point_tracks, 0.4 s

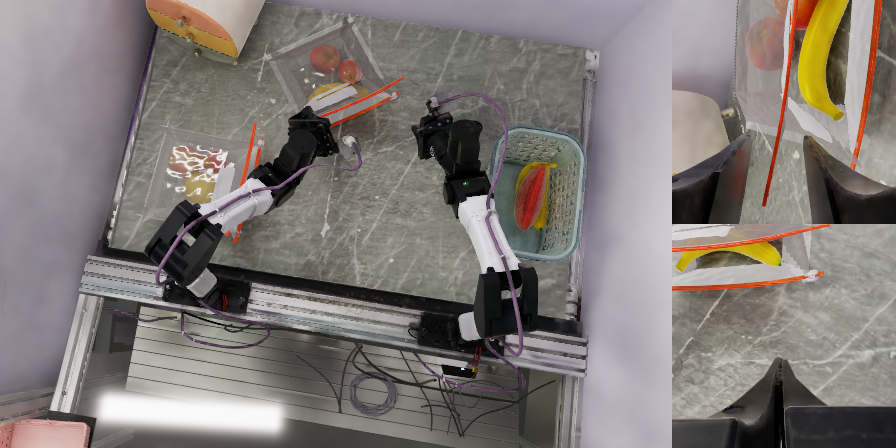R 177 -215 1272, -44 -70 57, 90 -40 20, 0. L -54 -244 1310, 39 -74 55, 31 67 68, 40. Camera 1371, 0 -20 -98
0: (445.0, 161.9, 1.204)
1: (411.7, 129.3, 1.270)
2: (419.5, 126.0, 1.274)
10: (289.5, 152.6, 1.244)
11: (316.8, 127.8, 1.330)
12: (308.1, 107.2, 1.290)

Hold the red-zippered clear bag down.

0: (435.7, 156.1, 1.202)
1: (409.2, 119.1, 1.267)
2: (415.3, 121.5, 1.279)
10: (289.4, 166.2, 1.227)
11: (316.4, 141.7, 1.316)
12: (308.6, 120.7, 1.276)
